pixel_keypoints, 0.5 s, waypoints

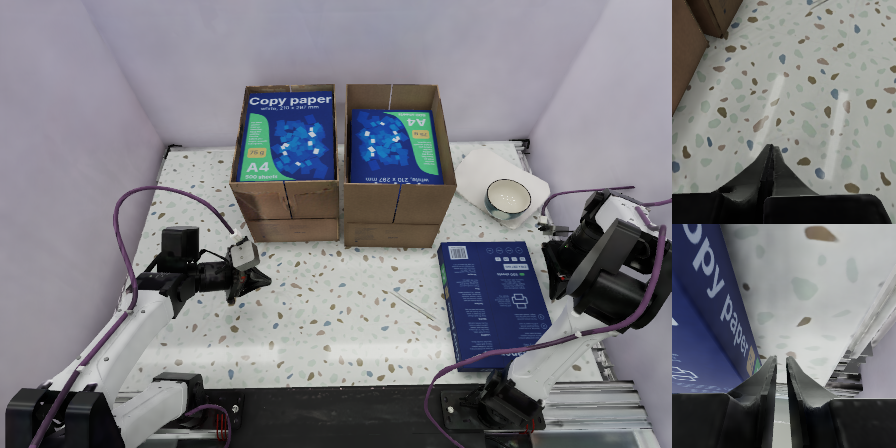R 507 160 849, -9 66 75, 100 5 7, 11. L -149 120 786, 86 -2 50, 32 80 -52, 0. Camera 851, -2 -54 -84

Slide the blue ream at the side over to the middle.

R735556510702605503712606502 L374592500432589500430577500
